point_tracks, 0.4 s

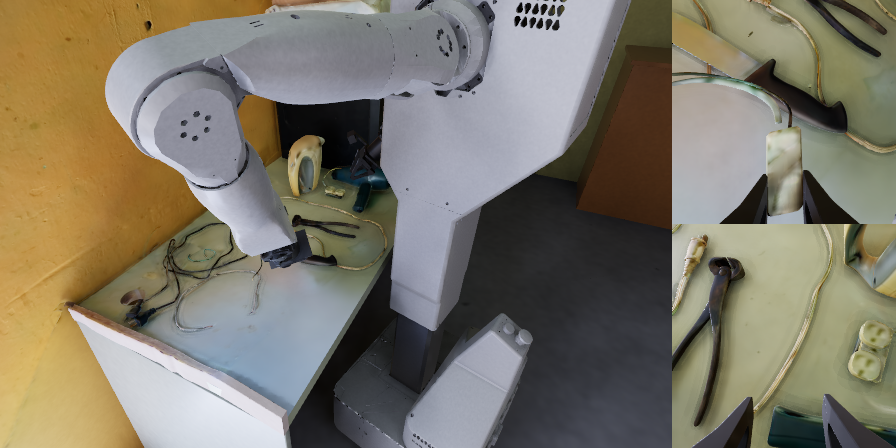R 58 -165 1324, -67 60 44, 4 -56 83, 39. L -100 74 1035, 13 17 98, 94 -32 -7, 19. Camera 770, 0 -82 -57
0: (380.1, 147.9, 1.271)
1: (353.7, 177.4, 1.299)
2: (353.7, 169.1, 1.348)
10: (284.6, 247.5, 0.918)
11: (303.7, 250.6, 1.034)
12: (289.2, 255.5, 1.037)

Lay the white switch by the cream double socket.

0: (382.2, 146.5, 1.260)
1: (355.4, 176.4, 1.283)
2: (354.2, 168.0, 1.332)
10: (284.9, 231.9, 0.965)
11: (307.3, 237.7, 1.075)
12: (300.3, 238.6, 1.081)
